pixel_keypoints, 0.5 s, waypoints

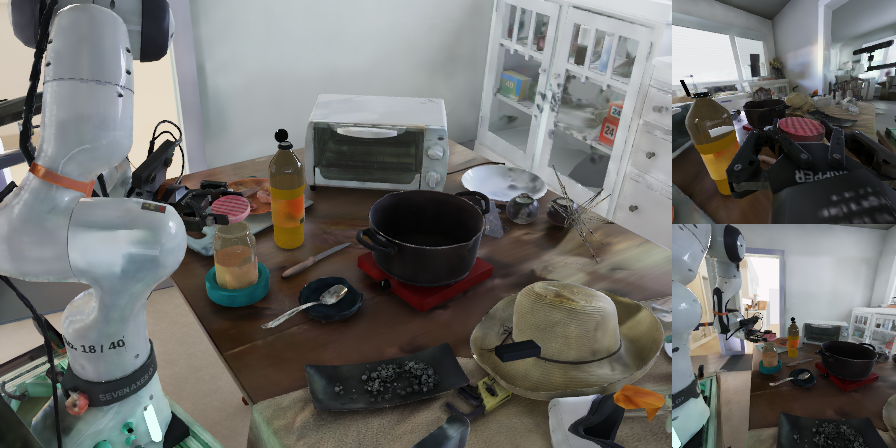R -199 -31 1206, 96 10 -25, -26 59 -77, 76. Camera 763, 0 -86 -50

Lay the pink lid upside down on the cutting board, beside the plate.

R333414496394412497388451552
